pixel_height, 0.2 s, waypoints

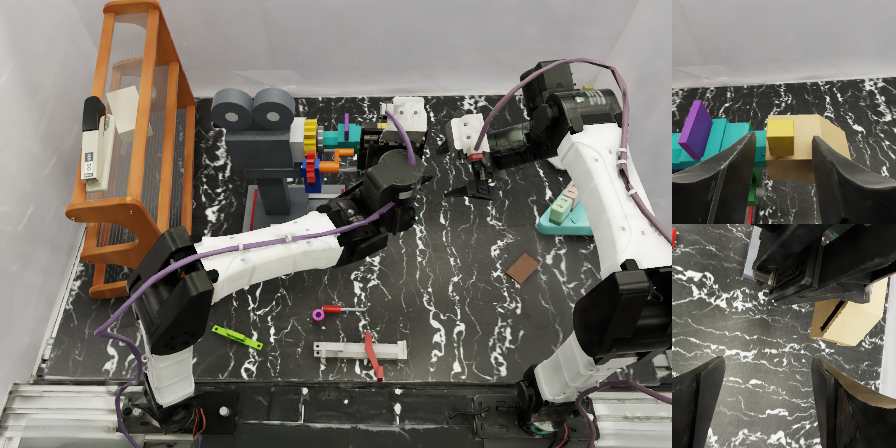R 152 652 493, -84 53 11, -13 -40 91, 66. L 60 632 554, 1 1 100, 100 5 -1, 40. Camera 921, -3 85 52, 100 4 0

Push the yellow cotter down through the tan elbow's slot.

R446171269500500500501 L387131301502500497502
